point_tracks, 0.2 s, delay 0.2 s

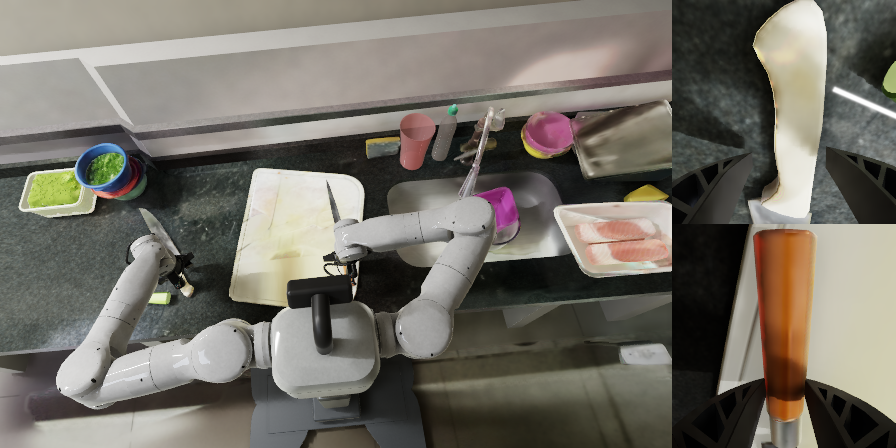R 32 114 1287, -2 31 95, -98 18 -7, 26. L -516 157 1278, -13 28 95, -82 52 -26, 61. Camera 1219, -2 -47 -88
0: (347.3, 249.7, 1.172)
1: (352.6, 257.4, 1.288)
2: (338.9, 260.0, 1.285)
10: (167.3, 265.8, 1.164)
11: (166.2, 279.1, 1.268)
12: (189.0, 265.5, 1.289)

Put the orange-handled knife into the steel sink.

0: (349.9, 244.6, 1.146)
1: (351.5, 253.9, 1.261)
2: (345.3, 254.8, 1.260)
10: (164.8, 260.8, 1.136)
11: (163.9, 275.0, 1.239)
12: (187.7, 261.3, 1.260)
